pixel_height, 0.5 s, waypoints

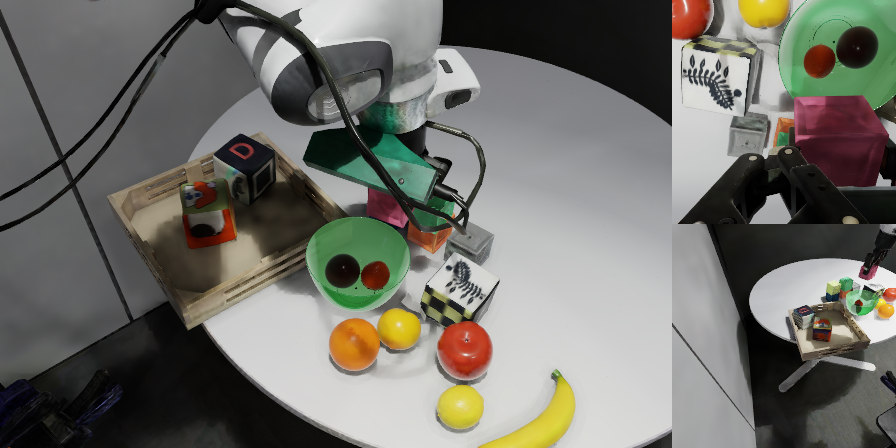R 75 545 570, 8 98 20, -89 -2 46, 52. Camera 746, 0 73 69, 100 0 0

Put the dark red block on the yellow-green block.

R397136178498522499461
